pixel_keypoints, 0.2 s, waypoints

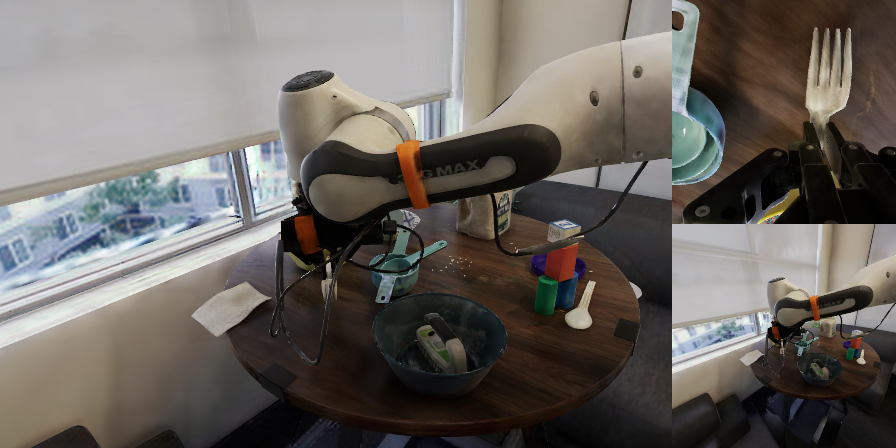R -13 83 726, 7 76 64, -100 10 -1, 12. Camera 423, -9 -92 -39

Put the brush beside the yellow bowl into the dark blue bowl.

R488491497500567498488569498
